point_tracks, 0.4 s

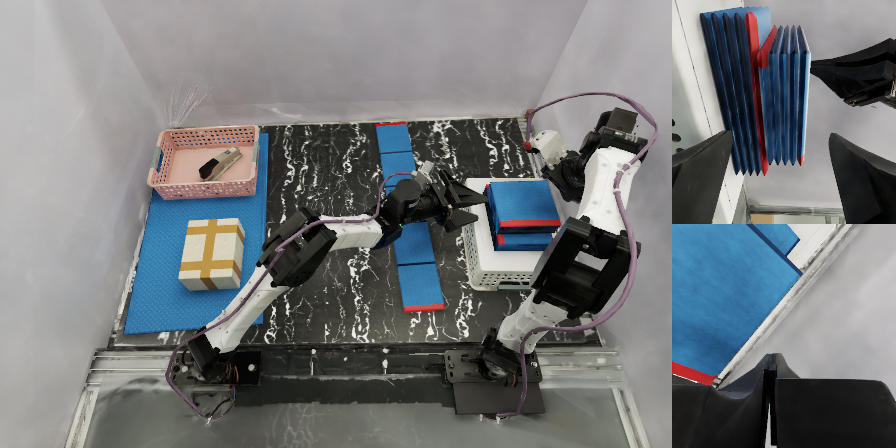R 511 -65 910, 5 12 99, 70 -71 5, 0. L 327 -41 963, 95 -26 15, -1 -52 -85, 76. Camera 960, -5 -52 -85
0: (597.8, 183.1, 0.791)
1: (563.4, 197.9, 0.910)
2: (569.4, 191.5, 0.911)
10: (428.4, 220.0, 0.945)
11: (481.5, 194.7, 0.922)
12: (470.0, 217.6, 1.004)

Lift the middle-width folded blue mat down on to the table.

0: (598.4, 182.1, 0.792)
1: (561.9, 195.8, 0.911)
2: (568.0, 189.4, 0.912)
10: (428.4, 220.0, 0.945)
11: (481.5, 194.7, 0.922)
12: (470.0, 217.7, 1.004)
